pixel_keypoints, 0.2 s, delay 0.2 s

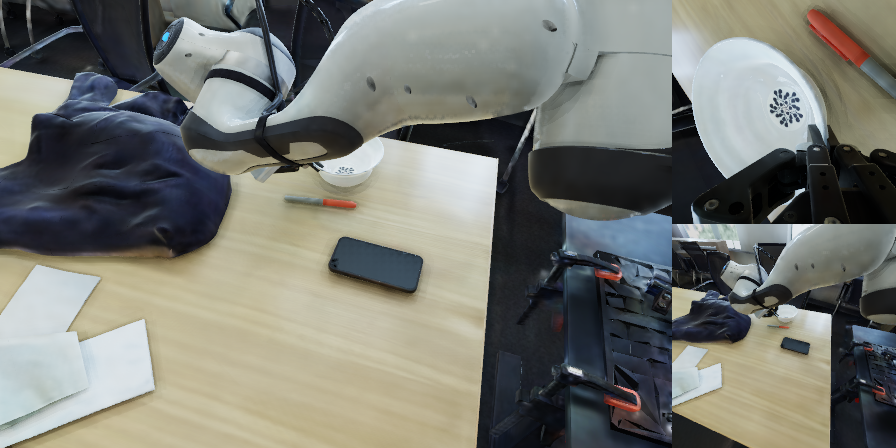R -39 -115 796, 51 34 79, -73 66 19, 5. Camera 578, 0 -66 -75

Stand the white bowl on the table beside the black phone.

R441362497484405498476416496
